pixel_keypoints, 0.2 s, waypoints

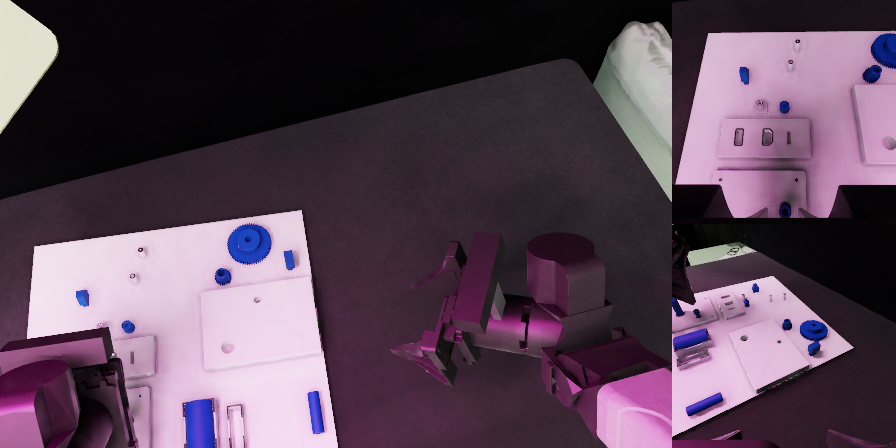R 87 114 687, -86 -8 50, 33 -84 44, 73. L -254 219 672, -12 -21 97, 99 -13 10, 26. Camera 769, 1 -46 -89

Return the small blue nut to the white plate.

R677672500562704498585591501 L250877505304790505260801505
